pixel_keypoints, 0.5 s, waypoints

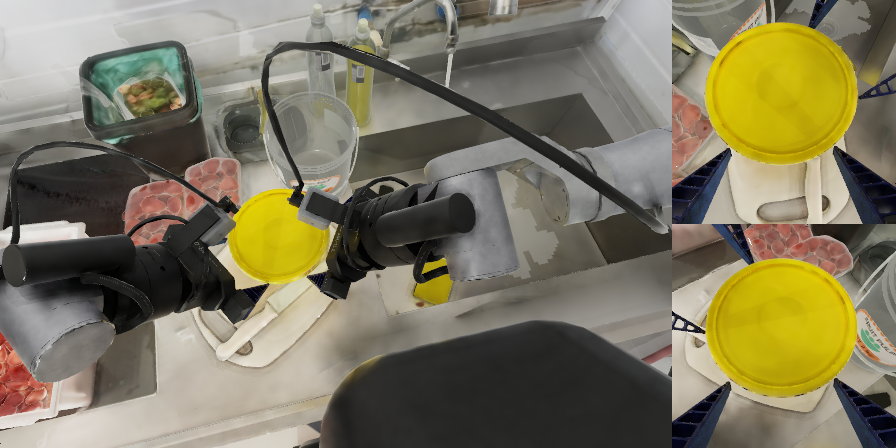R -22 36 609, -59 15 79, 31 -87 39, 103. L -145 60 597, 46 -8 88, 70 65 -30, 103. Camera 917, 0 -39 -92

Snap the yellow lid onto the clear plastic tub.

R544450416475535424500430434 L345510421441542425390461438
